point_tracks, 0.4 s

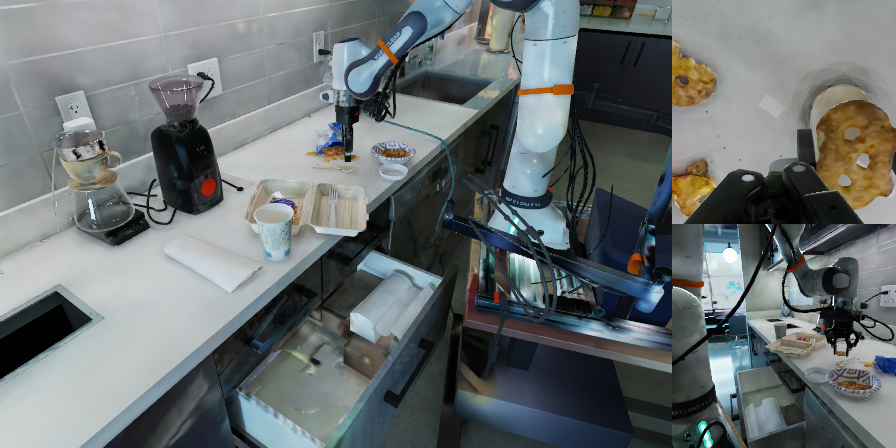R 36 -220 1364, 1 84 54, 5 54 -84, 41. Camera 630, 0 -83 -56
0: (347.4, 119.2, 1.299)
1: (346.6, 151.8, 1.390)
2: (347.9, 159.4, 1.339)

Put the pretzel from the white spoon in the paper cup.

0: (348.4, 119.6, 1.299)
1: (347.5, 152.2, 1.390)
2: (348.8, 159.8, 1.339)
